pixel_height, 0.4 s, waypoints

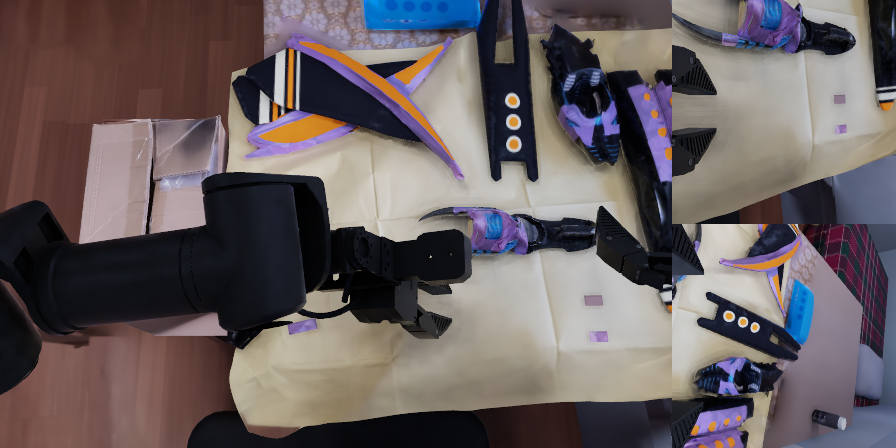R 338 626 228, -24 57 79, 96 -1 29, 108. L 131 756 123, 54 84 -2, -4 0 -100, 32. Camera 794, 0 96 29, 100 0 0

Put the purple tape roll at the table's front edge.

L432298040500496500530
